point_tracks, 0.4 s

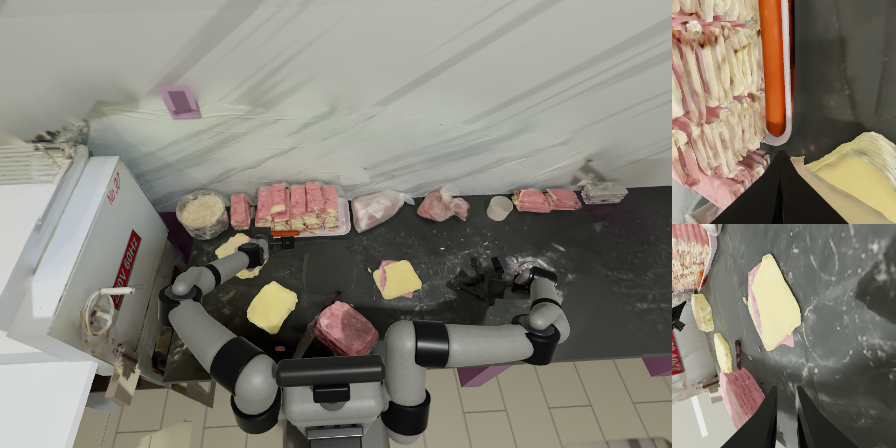R 404 198 1160, -74 3 68, 52 67 54, 11. L -247 53 1294, 1 -9 100, 0 100 9, 0. Camera 1180, -1 -57 -82
0: (501.8, 289.5, 1.079)
1: (460.9, 283.1, 1.152)
2: (464.1, 288.8, 1.168)
10: (259.2, 243.9, 1.175)
11: (266.8, 241.7, 1.295)
12: (266.7, 236.1, 1.293)

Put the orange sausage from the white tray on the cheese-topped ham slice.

0: (501.8, 289.6, 1.079)
1: (460.9, 283.1, 1.151)
2: (464.2, 288.8, 1.168)
10: (252.9, 237.4, 1.212)
11: (260.3, 237.2, 1.333)
12: (260.1, 231.7, 1.332)
